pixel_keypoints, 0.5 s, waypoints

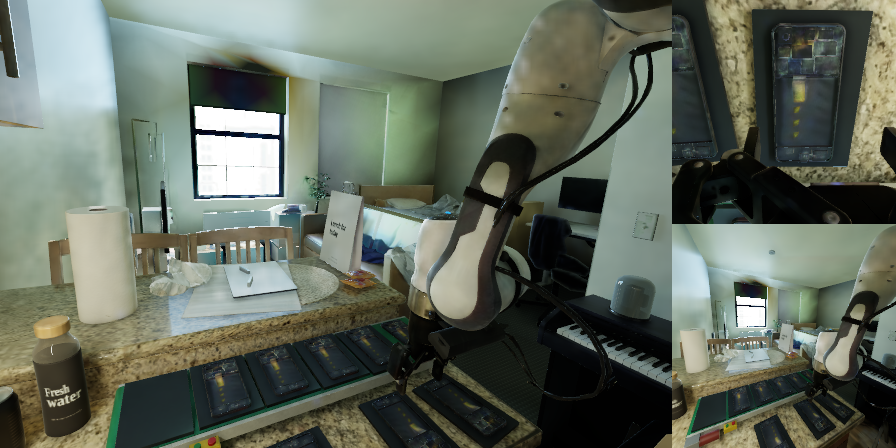R 163 318 642, -7 96 26, -88 6 -47, 89. Camera 547, 4 -98 -20

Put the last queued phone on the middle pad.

done
